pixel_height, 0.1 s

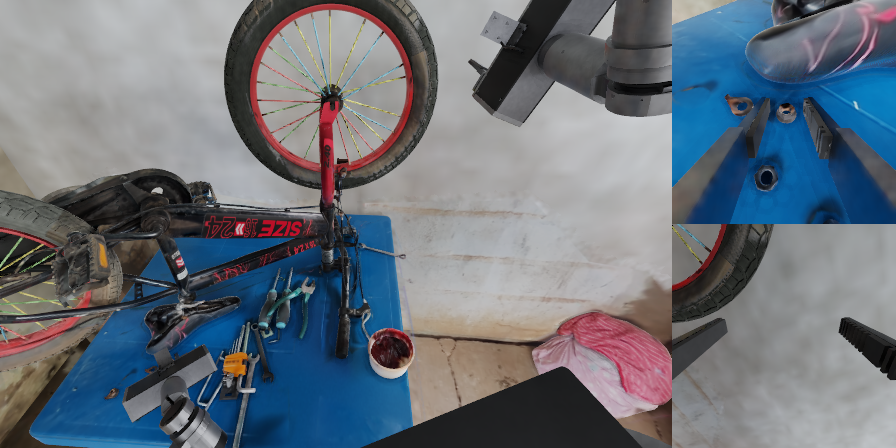R 238 67 556, 1 0 100, 34 -94 -1, 92. L -395 733 399, -49 61 62, 79 0 62, 28. Base. Head -19 38. Camera 748, 0 62 79, 100 0 0

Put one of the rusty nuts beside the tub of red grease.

R495030681500500500499 L170360015500500500493
